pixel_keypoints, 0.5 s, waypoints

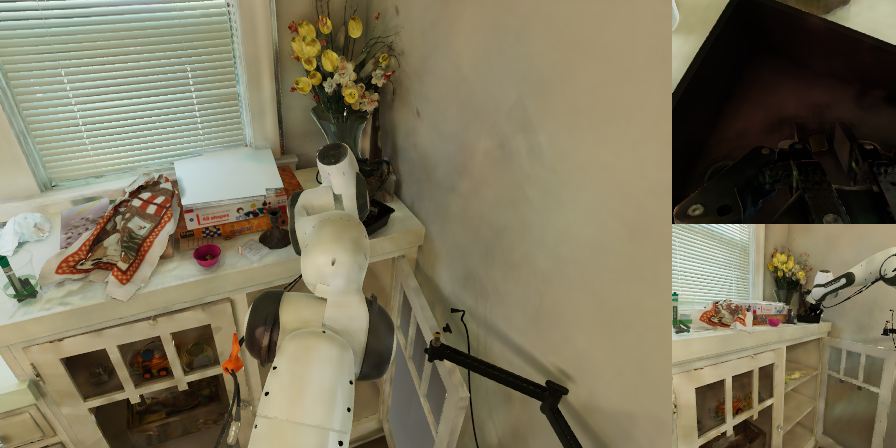R 66 -18 1232, 21 39 90, 92 22 -31, 27. Camera 718, 0 -82 -58

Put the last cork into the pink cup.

R515465503519490499526493506
